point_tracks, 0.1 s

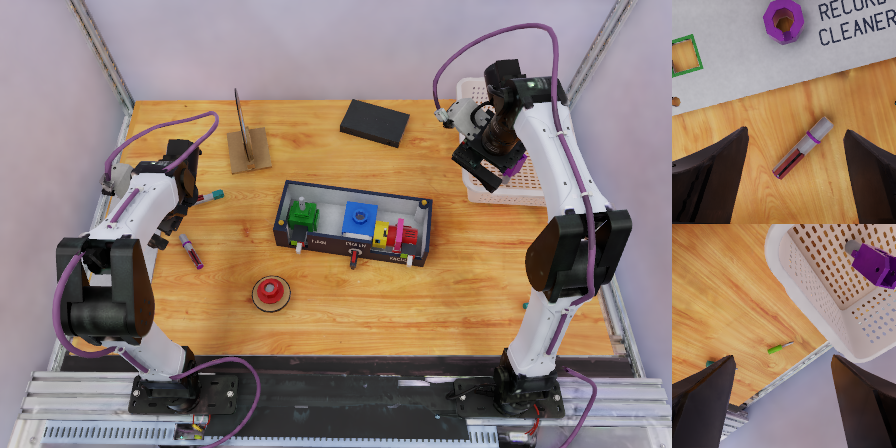R 318 -102 944, 3 26 96, 63 -75 19, 73. L -366 6 989, -66 23 72, 25 -83 49, 73. Camera 974, 0 -50 -87
0: (519.2, 146.1, 0.828)
1: (484.7, 189.2, 0.935)
2: (511.7, 154.6, 0.952)
10: (182.8, 212.6, 0.903)
11: (167.6, 208.3, 1.012)
12: (147.9, 246.1, 0.966)

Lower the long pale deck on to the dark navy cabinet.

0: (519.2, 145.9, 0.828)
1: (484.7, 189.2, 0.935)
2: (511.6, 154.5, 0.952)
10: (164.0, 210.8, 0.947)
11: (142.9, 210.2, 1.046)
12: (132.2, 249.2, 1.002)
